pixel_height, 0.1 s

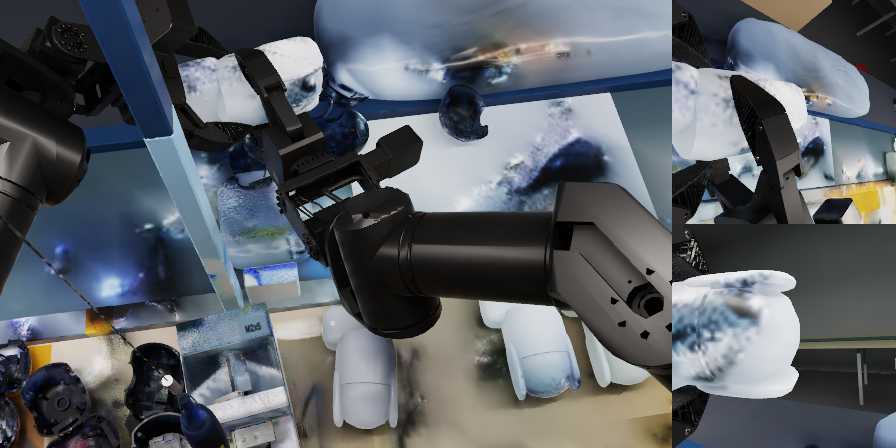R -117 670 519, -51 10 86, -1 99 -13, 88. L -114 675 498, 63 67 39, 31 24 -92, 92. Camera 1014, 0 90 43, 100 0 0

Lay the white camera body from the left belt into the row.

R240077344500500500459 L239093342500500500501
